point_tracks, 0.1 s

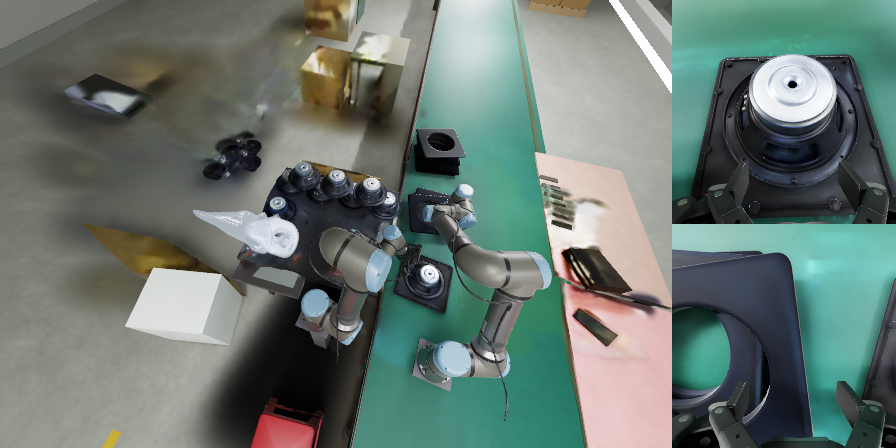R 562 7 1441, -6 52 85, -23 82 -52, 87. L 392 228 1342, 49 63 60, -40 78 -49, 87. Camera 1304, 1 -55 -84
0: (446.2, 213.3, 1.339)
1: (437.4, 217.5, 1.469)
2: (436.8, 233.4, 1.413)
10: (404.1, 255.1, 1.270)
11: (409.2, 277.1, 1.316)
12: (414.4, 259.3, 1.368)

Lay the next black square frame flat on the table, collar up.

0: (445.1, 212.3, 1.341)
1: (436.1, 216.5, 1.471)
2: (436.8, 232.7, 1.415)
10: (404.1, 255.1, 1.270)
11: (409.2, 277.2, 1.315)
12: (414.4, 259.3, 1.368)
